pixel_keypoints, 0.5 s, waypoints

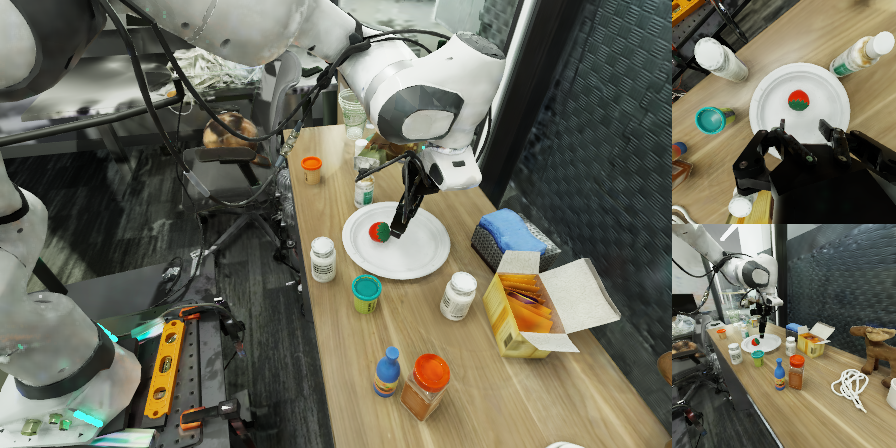R 126 -2 698, -16 64 75, 44 -64 64, 58. Camera 549, 0 -72 -69

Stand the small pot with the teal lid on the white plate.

R561439360547554347553492390
